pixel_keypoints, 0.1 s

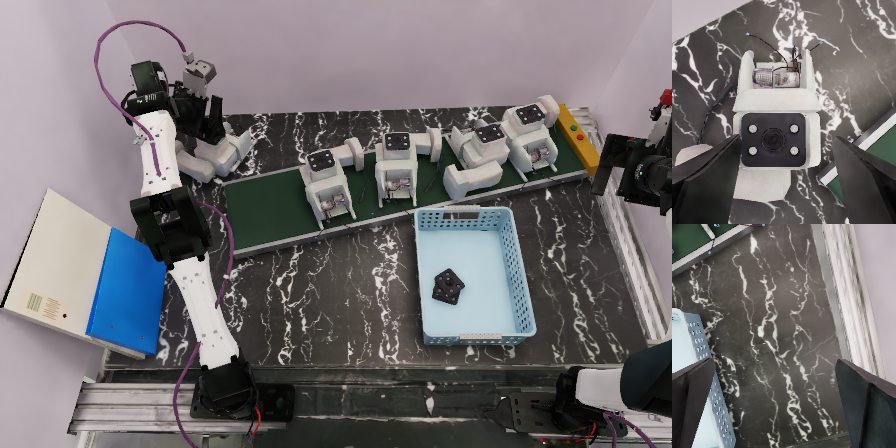R 506 -62 836, 23 -20 95, 96 21 -18, 89. L -294 -231 1115, 38 -26 89, 88 39 -27, 65. Camera 968, -5 -52 -85

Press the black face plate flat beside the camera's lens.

R814462500752438501822456499 L344362500394364499363345500
